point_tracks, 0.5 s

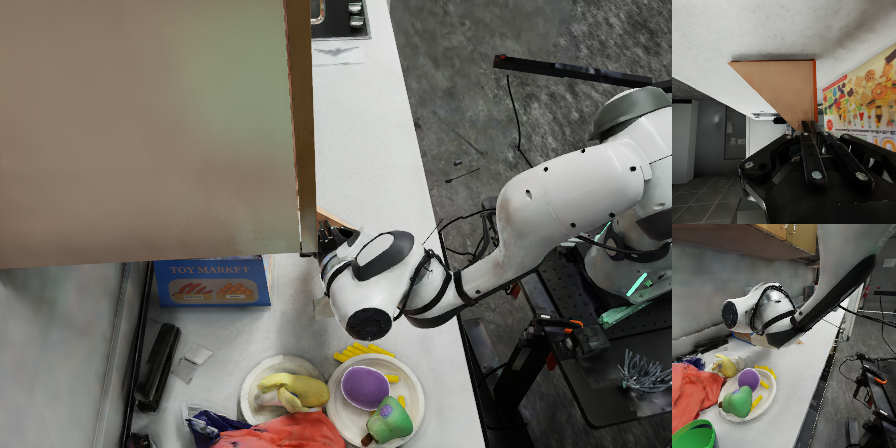R -23 7 1217, -21 -42 88, -97 16 -16, 8. Camera 1064, 1 -63 -78
0: (337.4, 255.8, 1.112)
1: (331.5, 226.5, 1.220)
2: (317.6, 228.9, 1.215)

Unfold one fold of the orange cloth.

0: (336.6, 272.5, 1.117)
1: (328.6, 232.7, 1.212)
2: (318.8, 234.4, 1.210)
